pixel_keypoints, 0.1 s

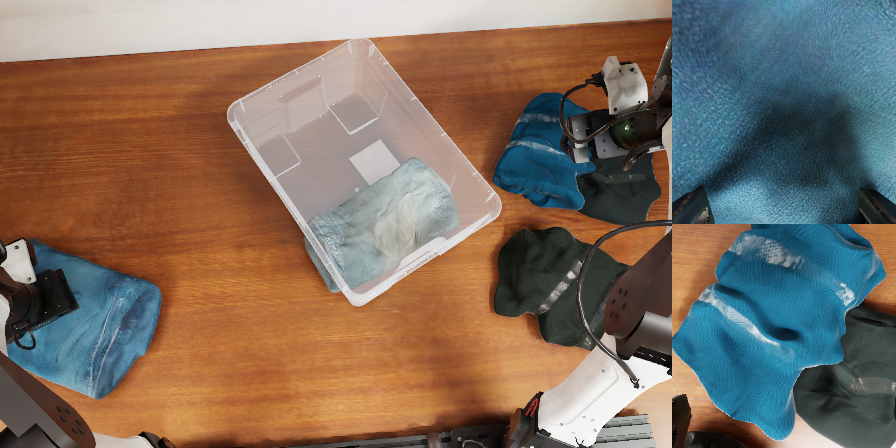R 396 -129 850, -7 1 100, 98 -16 7, 95. L -442 130 863, -11 19 98, 87 -45 19, 63. Camera 903, 0 -35 -94

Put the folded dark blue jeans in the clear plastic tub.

R806352500722383500794365500 L171611464221608465194628473
